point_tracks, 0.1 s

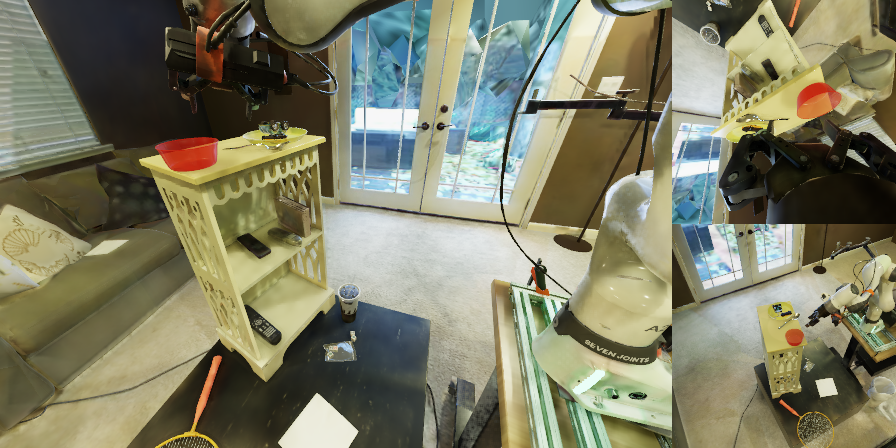R -217 -210 472, -37 41 84, -91 4 -42, 85. Camera 902, -4 -86 -52
0: (221.0, 51.9, 0.371)
1: (251.3, 118.0, 0.494)
2: (190.9, 109.8, 0.450)

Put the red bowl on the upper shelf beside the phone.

0: (218.4, 63.4, 0.385)
1: (248.4, 125.0, 0.507)
2: (189.6, 117.7, 0.464)
